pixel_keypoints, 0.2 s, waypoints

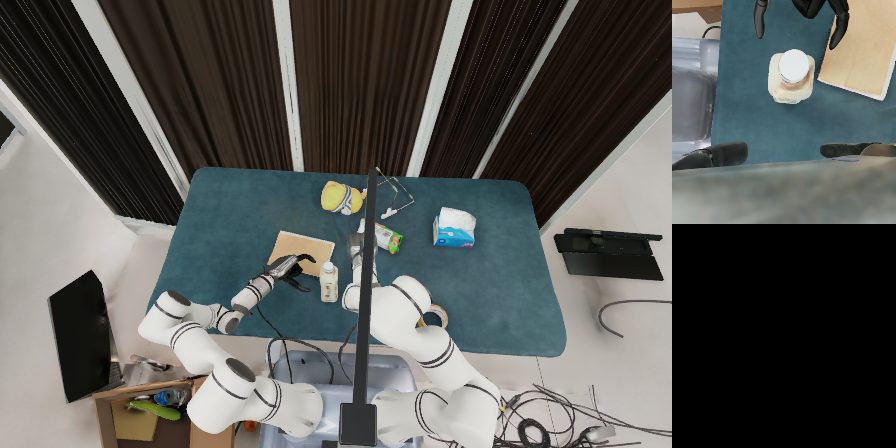R 52 108 1122, -32 52 79, -2 -84 54, 53, tips -19 84 134, -29 128 147, -30 75 86, -44 81 72, -61 76 63. L -84 169 1242, 93 29 21, 13 -83 55, 92, tips 10 68 147, 19 149 153, 27 75 91, 37 80 75, 56 79 69. Camera 1271, 0 -55 -84

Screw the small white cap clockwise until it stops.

R538524497524574495521537499t500501499i500500500 L432559500470549503463600499t500500500i500500500
